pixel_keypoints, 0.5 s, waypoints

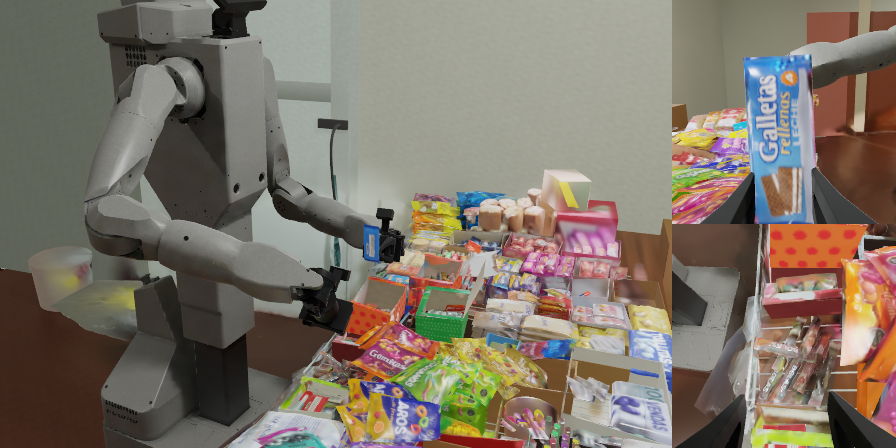R -9 223 1543, 14 46 88, 93 24 -27, 50. L 93 67 1752, -33 5 -94, -94 -11 33, 33. Base. Camera 933, 0 -94 -34

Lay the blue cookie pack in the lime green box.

R493602519495580523526590520 L544544487524537485541541486 B500500500
